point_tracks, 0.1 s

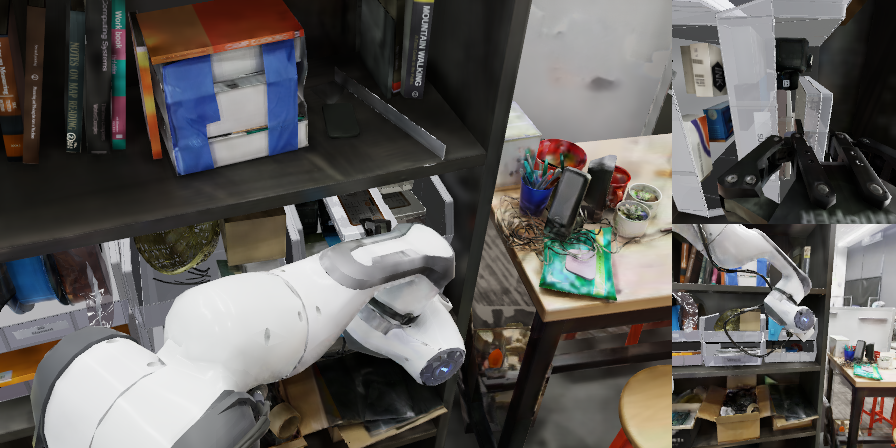R 53 12 1173, -26 -52 82, -1 -84 -54, 25. Camera 1013, 0 -74 -67
0: (389.5, 271.1, 1.075)
1: (366.6, 241.9, 1.185)
2: (367.0, 219.6, 1.161)

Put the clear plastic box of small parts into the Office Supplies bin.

0: (391.4, 269.8, 1.084)
1: (370.2, 235.5, 1.189)
2: (370.0, 225.7, 1.178)
